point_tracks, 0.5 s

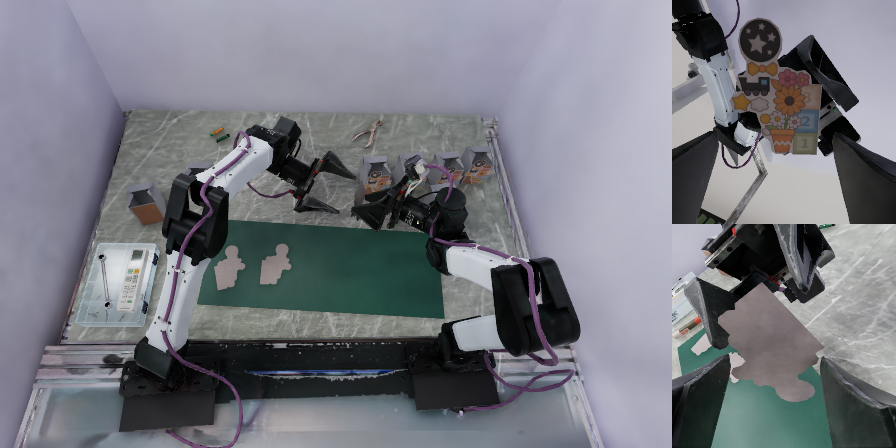R 64 -49 916, -85 -46 26, 48 -45 76, 68. L 12 -69 917, 86 48 19, 43 -87 24, 87. Camera 952, 6 -48 -87
0: (411.9, 226.9, 0.885)
1: (355.7, 210.5, 0.883)
2: (372.2, 194.6, 0.949)
10: (294.8, 166.7, 0.895)
11: (351.4, 173.7, 0.930)
12: (331.1, 213.9, 0.905)

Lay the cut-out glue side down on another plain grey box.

0: (411.6, 226.3, 0.886)
1: (356.7, 208.8, 0.889)
2: (371.2, 195.2, 0.947)
10: (295.0, 166.3, 0.895)
11: (351.6, 173.2, 0.931)
12: (331.0, 213.8, 0.906)
